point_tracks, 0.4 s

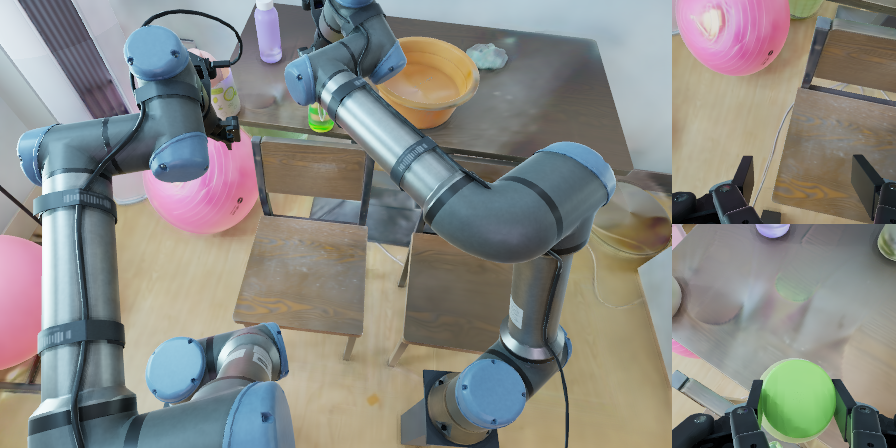R -38 -387 995, -23 6 97, 91 -35 24, 48. L -253 -159 831, -6 20 98, 99 -8 8, 67. Camera 1180, 3 -52 -85
0: (331.5, 40.0, 0.878)
1: (307.7, 68.3, 0.987)
2: (333.2, 61.3, 1.003)
10: (195.0, 119.0, 0.714)
11: (233.2, 144.4, 0.834)
12: (189.4, 147.2, 0.828)

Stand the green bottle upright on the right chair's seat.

0: (333.9, 18.9, 0.834)
1: (316.7, 48.9, 0.948)
2: (327.6, 45.9, 0.954)
10: (195.0, 119.0, 0.714)
11: (233.3, 144.4, 0.835)
12: (189.3, 147.2, 0.828)
